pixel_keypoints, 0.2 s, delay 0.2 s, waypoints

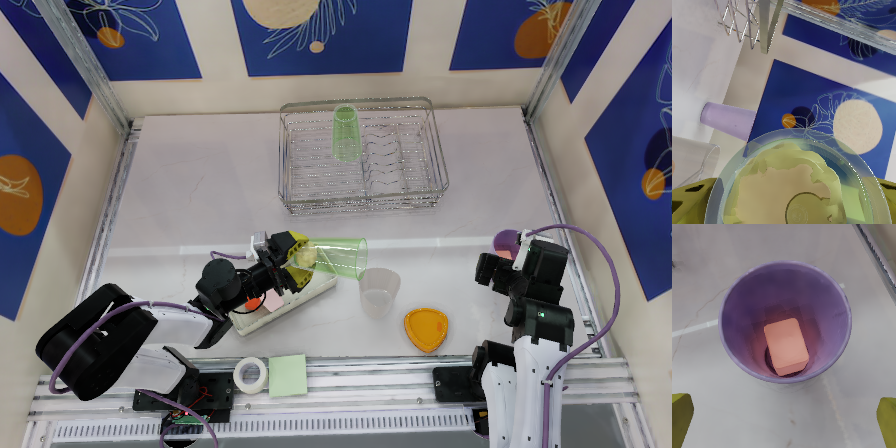R 357 90 891, 21 -23 95, 96 24 -16, 92. L -57 58 892, 85 -46 27, -17 -72 -67, 66. Camera 968, -2 -50 -86

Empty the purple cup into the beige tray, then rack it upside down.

R685568559646530551702550552 L420582486476538512474554491
